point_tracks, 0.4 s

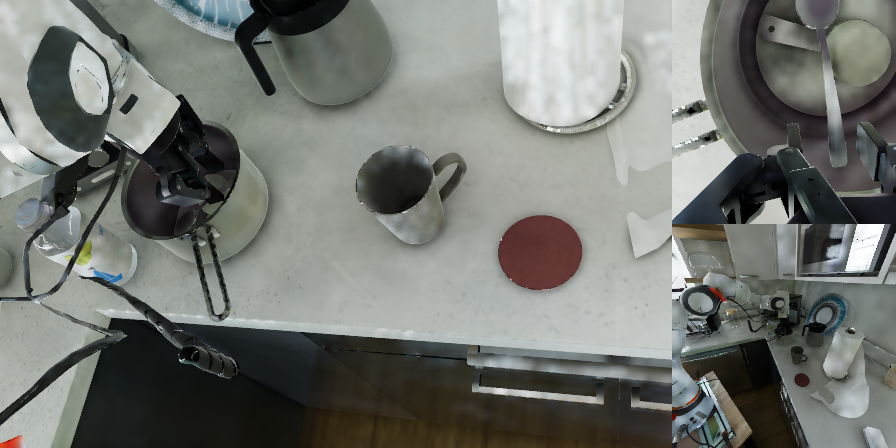R -152 -54 815, 41 41 81, -8 -87 48, 41. Camera 701, -35 -42 -83
0: (150.5, 129.1, 0.717)
1: (212.7, 201.7, 0.800)
2: (213.2, 160.0, 0.830)

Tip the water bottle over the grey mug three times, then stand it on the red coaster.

0: (111.9, 100.5, 0.672)
1: (189.4, 177.4, 0.751)
2: (187.2, 134.8, 0.783)
